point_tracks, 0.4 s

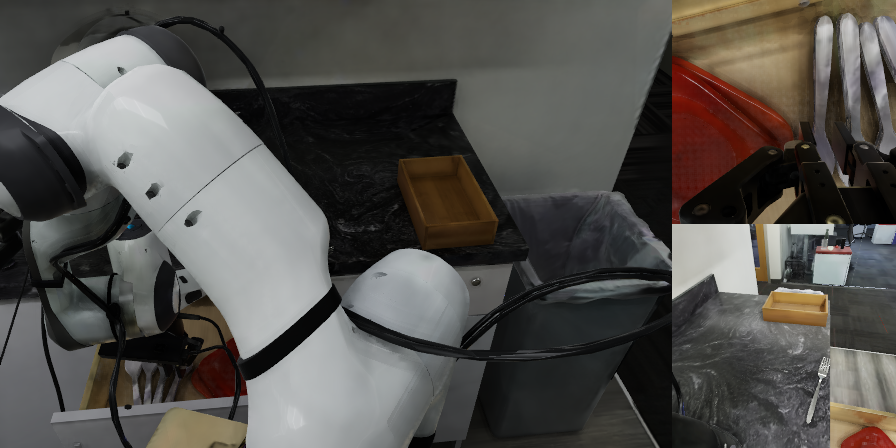R -304 275 1055, 1 79 62, -99 -7 11, 21. Camera 976, 0 -78 -63
0: (161.7, 327.2, 0.981)
1: (185.2, 370.8, 1.053)
2: (164.6, 368.7, 1.057)

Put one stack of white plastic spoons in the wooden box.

0: (166.1, 339.0, 1.005)
1: (188.6, 380.0, 1.079)
2: (167.8, 378.4, 1.082)
